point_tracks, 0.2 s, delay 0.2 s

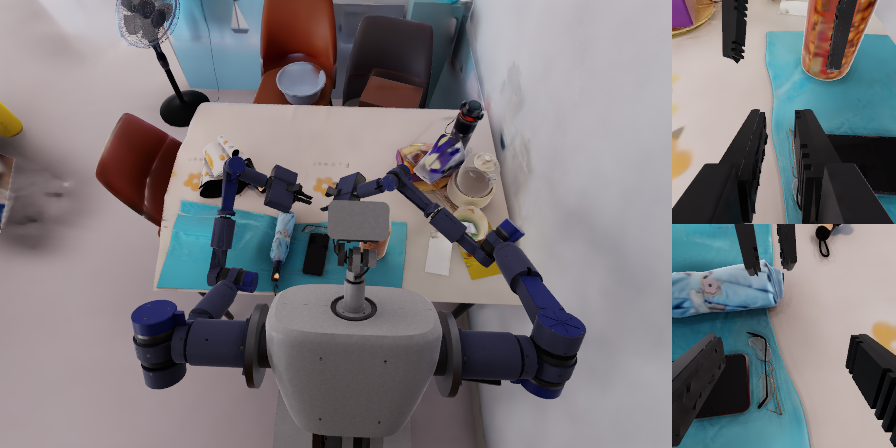R -34 -78 1307, -69 16 70, 27 -85 46, 55. L -98 -85 1310, 84 33 43, -11 87 -47, 12. Camera 1286, 0 -48 -88
0: (350.8, 194.5, 1.223)
1: (323.3, 210.6, 1.290)
2: (329.3, 193.3, 1.325)
10: (277.5, 187.2, 1.259)
11: (307.7, 203.7, 1.302)
12: (308.9, 196.1, 1.318)

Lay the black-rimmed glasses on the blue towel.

0: (361.4, 189.7, 1.190)
1: (332.7, 206.6, 1.257)
2: (338.6, 188.9, 1.292)
10: (277.5, 187.2, 1.259)
11: (307.6, 204.2, 1.301)
12: (309.1, 195.5, 1.319)
